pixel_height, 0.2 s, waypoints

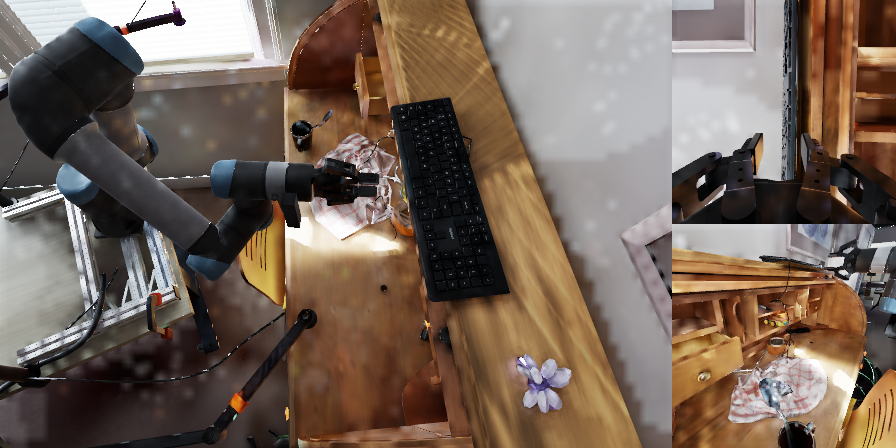R 64 594 389, 100 -2 -6, 2 100 0, 36. Camera 1030, 0 89 46, 100 0 0

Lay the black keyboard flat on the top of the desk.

R369186434500499501499
